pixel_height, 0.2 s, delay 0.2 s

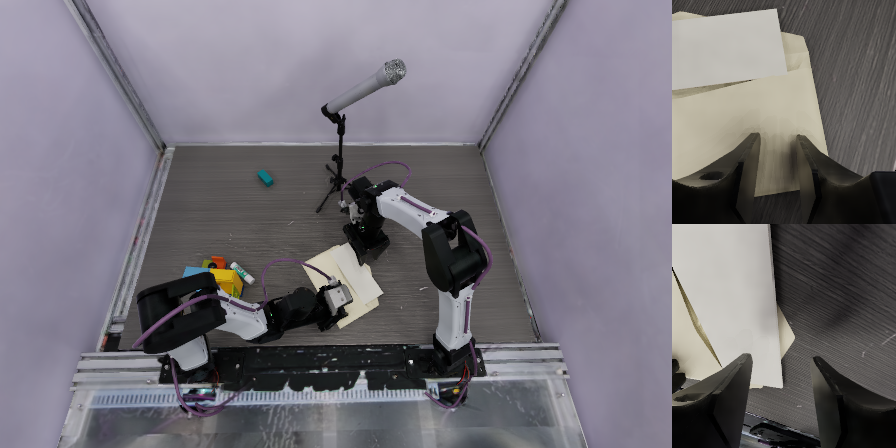R 110 911 430, -15 98 -8, 85 17 49, 45. L 40 926 286, 83 43 35, 38 0 -92, 30. Camera 951, 2 86 51, 100 -2 0

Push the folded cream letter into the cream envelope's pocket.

R367262034495499502501 L339312008497500508501
